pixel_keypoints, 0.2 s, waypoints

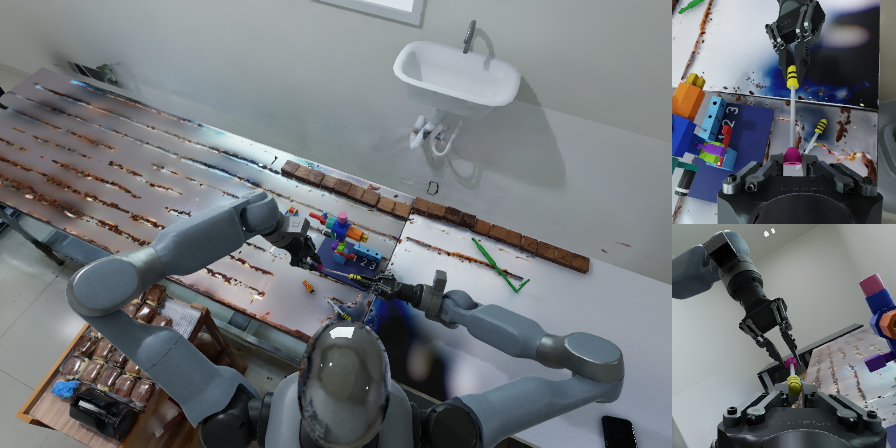R 52 153 1152, -96 -26 8, 19 -45 87, 14. L -48 124 1159, 44 51 74, -26 86 -45, 20. Camera 1229, 2 -56 -83

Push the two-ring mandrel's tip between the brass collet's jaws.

R559598500517584505519578495 L467537499487574502489561497
